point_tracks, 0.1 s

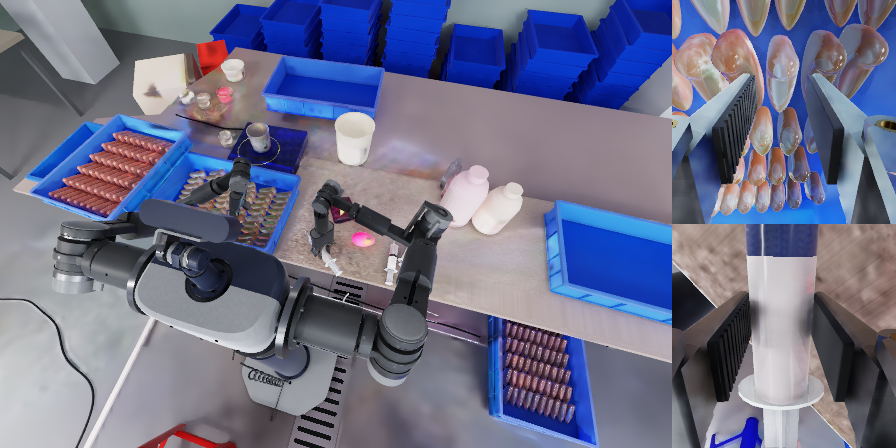R -49 120 1181, -1 52 85, 81 -50 31, 32. L -423 -33 1220, -35 48 80, -22 79 -57, 29. Camera 1122, 1 -52 -85
0: (322.9, 239.5, 1.079)
1: (318.5, 257.1, 1.173)
2: (329.0, 250.3, 1.190)
10: (237.3, 200.5, 1.123)
11: (232.6, 220.8, 1.206)
12: (237.5, 211.6, 1.234)

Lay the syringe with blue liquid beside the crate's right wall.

0: (322.4, 239.8, 1.079)
1: (318.5, 256.9, 1.174)
2: (327.9, 251.0, 1.188)
10: (237.3, 200.5, 1.123)
11: (232.7, 220.8, 1.206)
12: (237.4, 211.6, 1.234)
